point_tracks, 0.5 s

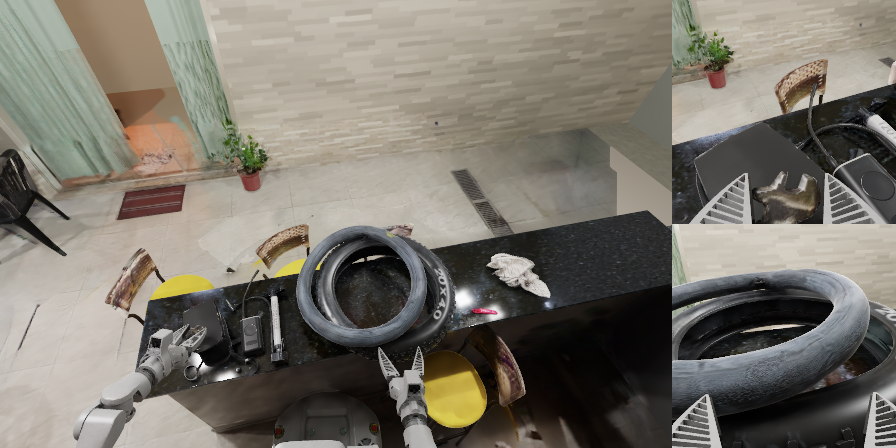R 212 426 1109, -1 -46 89, 100 -1 0, 119. L -483 366 1131, 15 -21 97, 98 13 -12, 54. Camera 1269, -1 -67 -75
0: (406.1, 382.5, 1.002)
1: (378.4, 351.2, 1.109)
2: (419.6, 350.5, 1.109)
10: (173.3, 351.1, 1.015)
11: (205.2, 332.5, 1.127)
12: (185.1, 328.8, 1.135)

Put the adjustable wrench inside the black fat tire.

10: (193.2, 337.4, 1.021)
11: (221.3, 323.7, 1.132)
12: (213.3, 319.9, 1.139)
